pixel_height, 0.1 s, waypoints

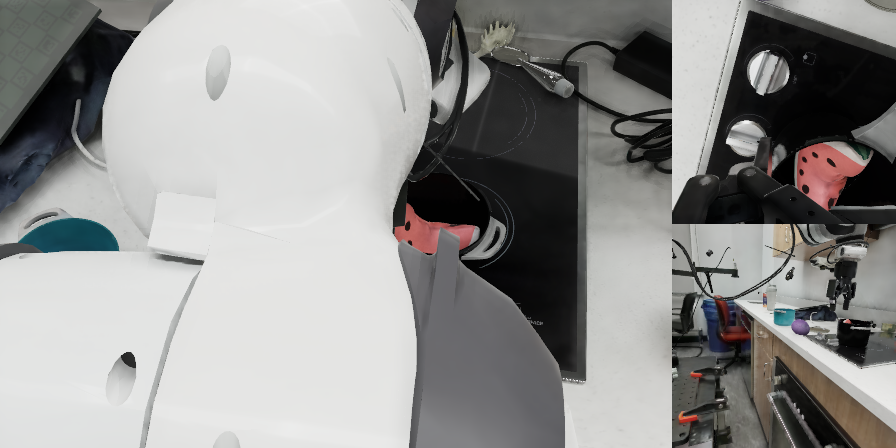R 22 638 571, -3 100 0, -13 0 99, 84. Camera 755, -2 76 65, 100 3 0

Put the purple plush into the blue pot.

R339224120500501497500
